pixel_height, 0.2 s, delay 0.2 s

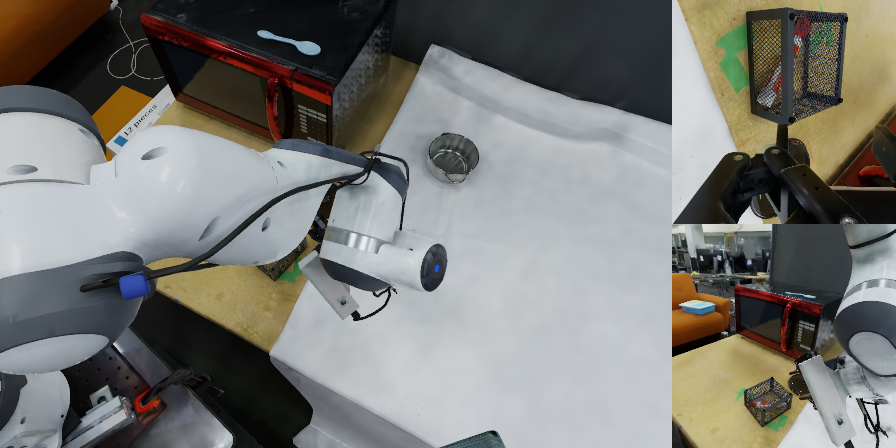R -52 817 383, -56 69 46, -52 -73 44, 64. Camera 943, 0 89 45, 100 0 0

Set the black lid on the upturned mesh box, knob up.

R318188137454499444490
